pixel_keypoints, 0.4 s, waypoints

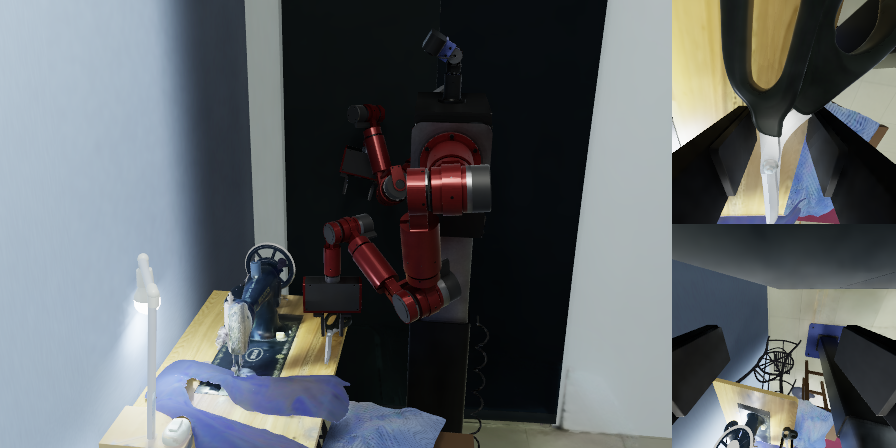R 72 -105 2381, -22 90 38, 97 24 -1, 78. L -10 278 1864, 0 93 38, 100 0 0, 37. Camera 932, 0 -94 -34

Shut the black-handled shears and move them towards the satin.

L496606494506667494488667494
